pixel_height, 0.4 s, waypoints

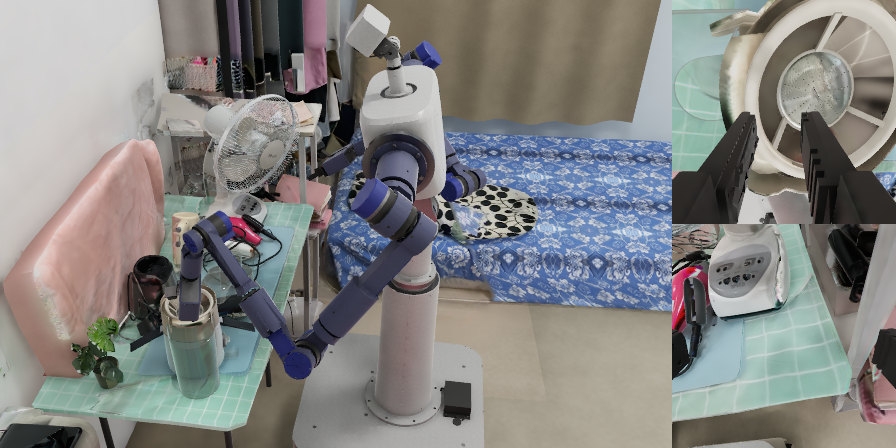R -71 1226 2094, -83 56 7, 23 23 94, 82. L -359 1153 1331, -20 92 33, -9 -35 93, 19. Base. Camera 1388, 0 56 83, 100 0 0

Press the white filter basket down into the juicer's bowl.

R315173162500500500500 L187296253483506500501 B500500497
